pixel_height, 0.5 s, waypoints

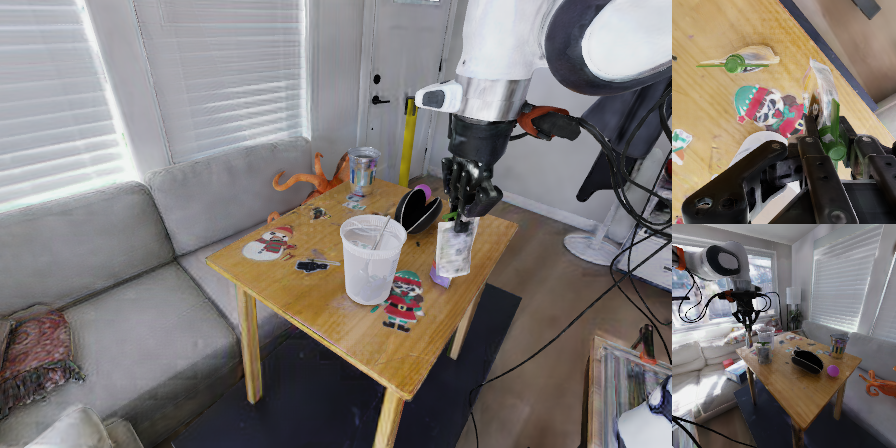R 201 281 458, 3 100 2, 17 1 -98, 19. Camera 468, 1 53 84, 100 -2 0

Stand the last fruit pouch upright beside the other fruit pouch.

R450253129498499504481
